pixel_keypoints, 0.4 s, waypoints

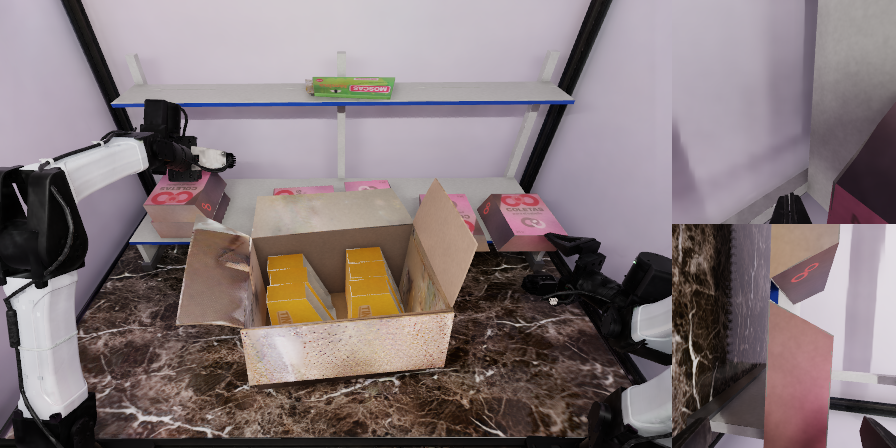R 436 67 734, -36 -46 81, -4 -86 -51, 89. L -347 -152 883, -1 -6 100, 0 100 6, 0. Camera 653, -1 -76 -65

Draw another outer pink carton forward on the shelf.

R747569550691546543706483530 L334424461357438466357426467
